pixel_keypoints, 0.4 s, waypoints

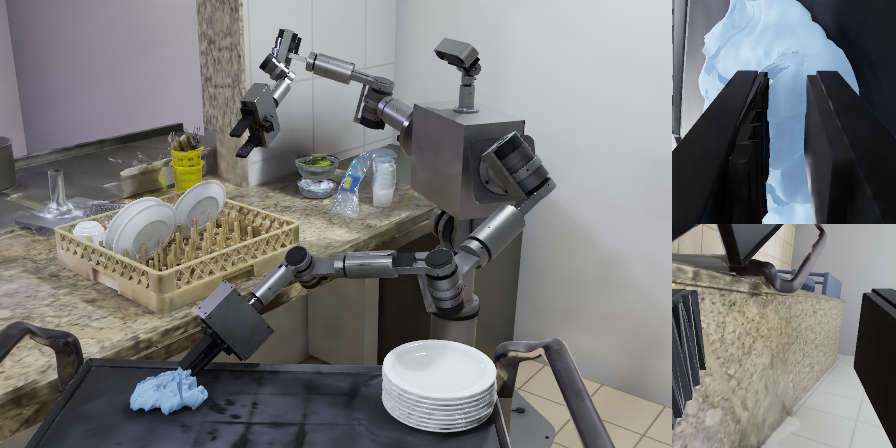R -236 -199 1881, -36 66 -66, -16 -74 -65, 51. L -279 273 1459, -69 69 -22, 49 66 57, 12. Camera 844, 0 -94 -34

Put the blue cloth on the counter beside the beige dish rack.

R425339500408399501401360499 L399603486356675483350666488
